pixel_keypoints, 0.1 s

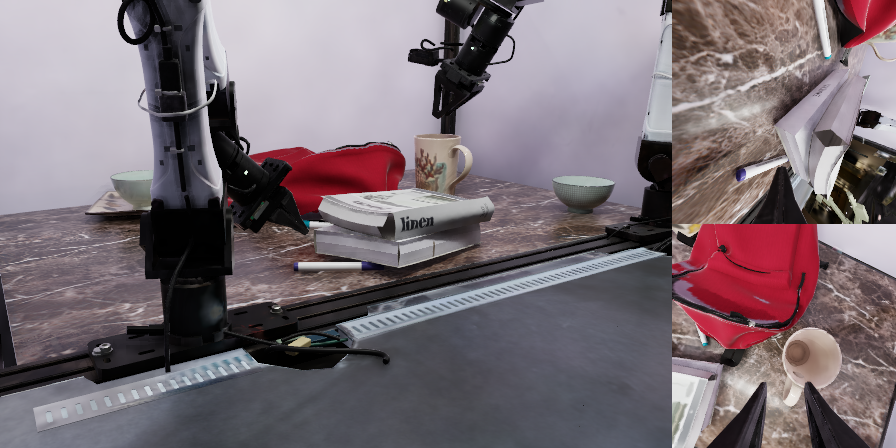R 201 -214 1119, -41 74 53, 54 -28 79, 40. L -51 5 832, 65 57 50, 58 -80 17, 0. Camera 269, -1 -97 -25

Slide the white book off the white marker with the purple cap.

R640245500599333498613327502 L405452532476512519468530522
